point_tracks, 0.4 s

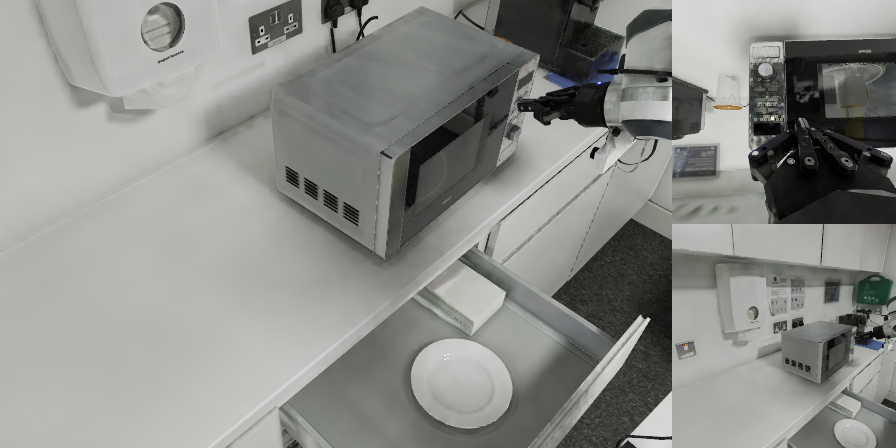R 344 -218 1130, -67 -14 73, -69 49 -53, 0. Camera 848, 0 -70 -71
0: (587.2, 105.2, 1.042)
1: (526.8, 102.9, 1.135)
2: (521.1, 107.2, 1.125)

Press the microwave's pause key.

0: (597.5, 137.8, 1.116)
1: (540.3, 130.5, 1.208)
2: (534.8, 135.0, 1.197)
